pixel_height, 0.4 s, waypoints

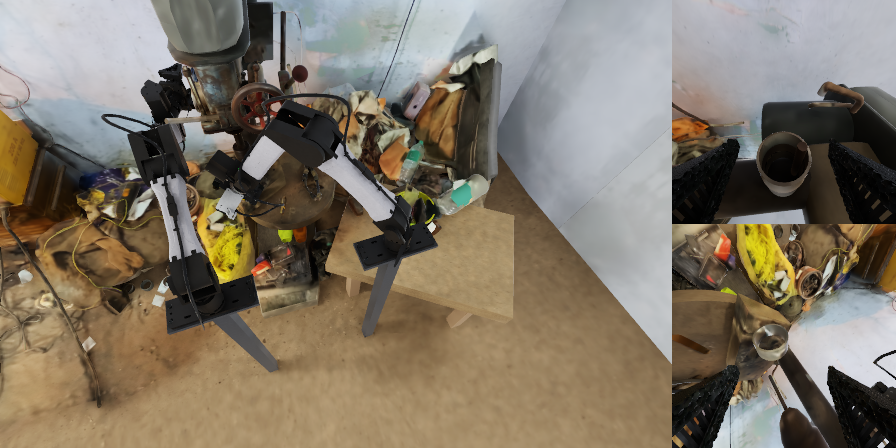R -315 813 662, -37 76 53, -84 -52 17, 92. L -493 635 968, 10 -8 99, 0 -100 -9, 93. Camera 1240, 0 84 54, 100 0 0

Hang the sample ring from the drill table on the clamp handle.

R240188413500502481501 L158089597496484499501
